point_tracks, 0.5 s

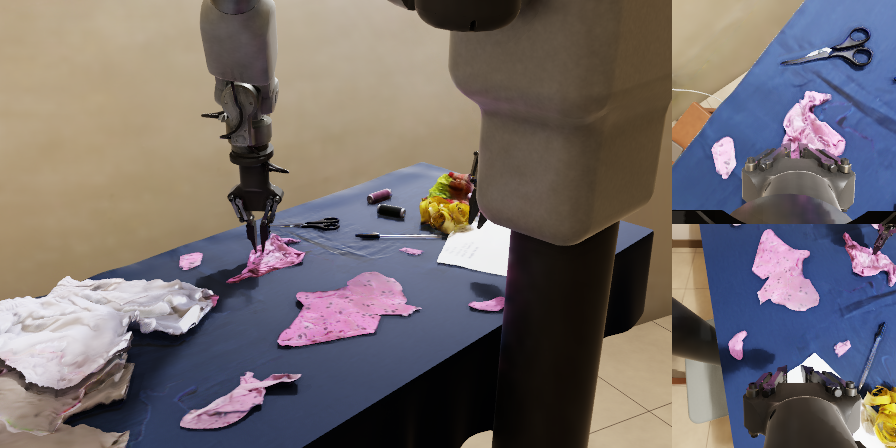R 234 -6 1393, -33 93 18, -50 -34 80, 23. L -133 42 1460, 2 88 47, 100 3 -9, 12. Camera 625, 0 -92 -39
0: (502.8, 152.5, 1.371)
1: (484.8, 224.7, 1.376)
2: (468.4, 216.1, 1.410)
10: (255.2, 186.1, 1.404)
11: (268.6, 248.5, 1.458)
12: (250.6, 247.9, 1.461)

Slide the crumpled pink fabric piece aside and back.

0: (502.9, 152.5, 1.371)
1: (484.5, 224.6, 1.376)
2: (468.5, 216.1, 1.410)
10: (238.9, 184.7, 1.409)
11: (252.6, 246.9, 1.464)
12: (234.7, 246.3, 1.467)
